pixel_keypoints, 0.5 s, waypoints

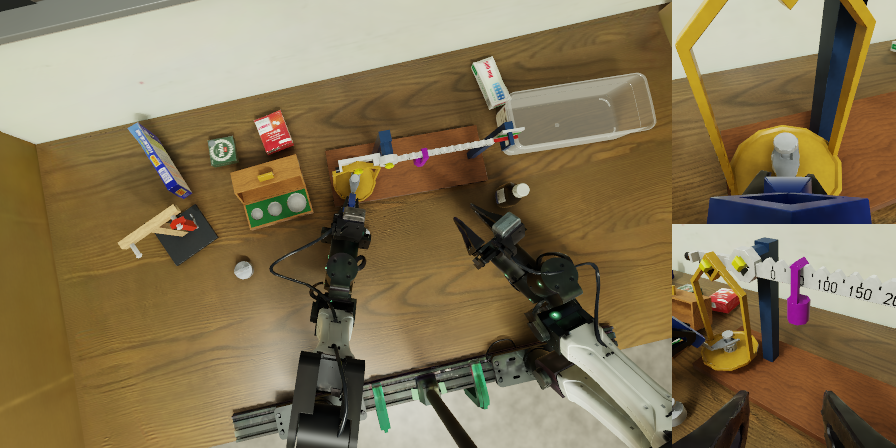R 254 -15 744, -62 -73 30, 77 -64 5, 37. L 34 -46 838, 15 -93 34, 99 15 -2, 14. Camera 935, -1 -9 -100

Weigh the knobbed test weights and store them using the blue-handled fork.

R677558500620500500640475500 L508548473520466464511464464
